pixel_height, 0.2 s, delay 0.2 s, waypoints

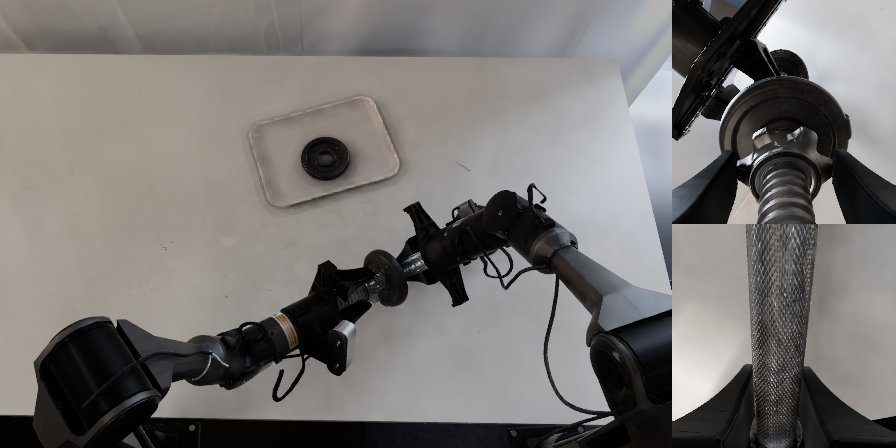R 108 830 294, -53 85 0, 44 27 -86, 25. L 35 800 245, 79 34 51, -5 87 -49, 55. Camera 930, -1 91 41, 100 1 0

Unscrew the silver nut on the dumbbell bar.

R406268100501499500475 L363291126435474457495
